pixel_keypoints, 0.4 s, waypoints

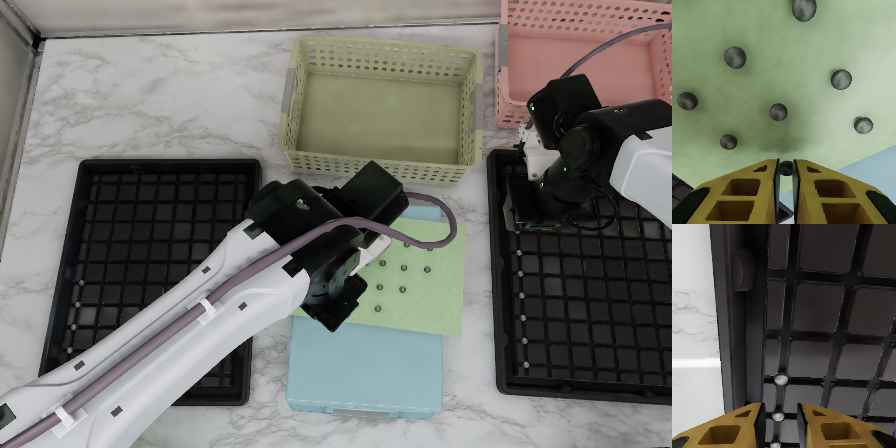R 273 -3 670, 2 32 95, 100 -5 0, 18. L -19 88 588, 1 32 95, 74 64 -22, 7. Camera 694, -1 -32 -95

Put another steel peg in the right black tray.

R743432399683488417714481420 L408550434435593449420578446
